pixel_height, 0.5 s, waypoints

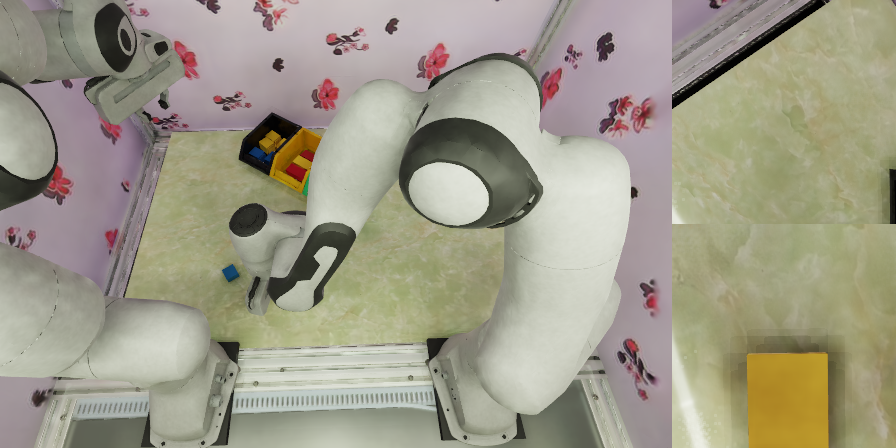R -147 798 308, 1 100 -1, 23 1 97, 55. L -399 538 607, 0 100 -1, 54 1 84, 37. Camera 851, 0 86 51, 100 0 0

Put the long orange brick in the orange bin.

R273283023501500502501 L155110313500500500501
